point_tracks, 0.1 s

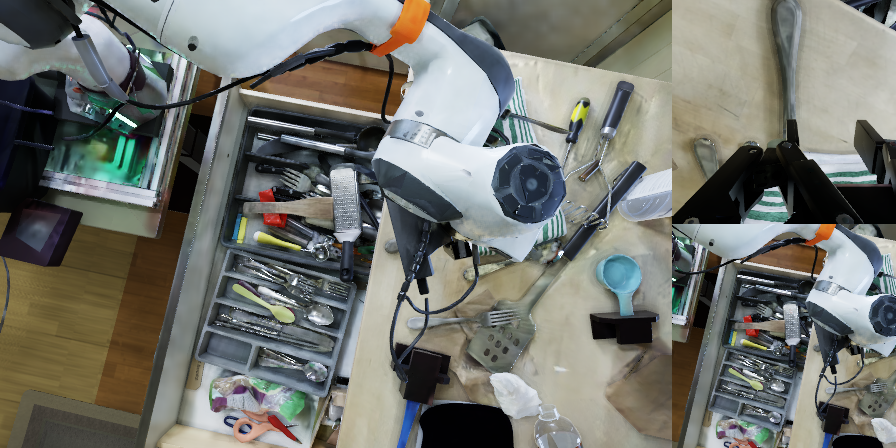R 178 -8 681, 3 8 100, -22 -97 8, 46. Camera 750, 0 -11 -99
0: (458.1, 211.6, 0.561)
1: (443.5, 237.9, 0.678)
2: (434.2, 200.9, 0.684)

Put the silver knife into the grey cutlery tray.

0: (456.7, 221.8, 0.564)
1: (440.6, 248.3, 0.679)
2: (430.5, 211.2, 0.686)
